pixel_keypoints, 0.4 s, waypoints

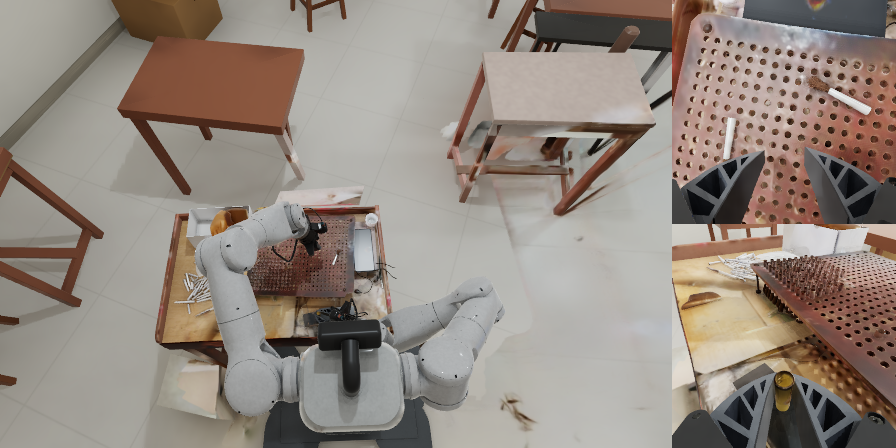R -57 312 1328, -77 -16 62, 49 -78 39, 11. L -66 67 1401, 32 32 89, 17 91 -38, 41. Camera 1379, -2 -46 -89

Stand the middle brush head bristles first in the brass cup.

R511652500482639502485631498 L485480521486517515487491522
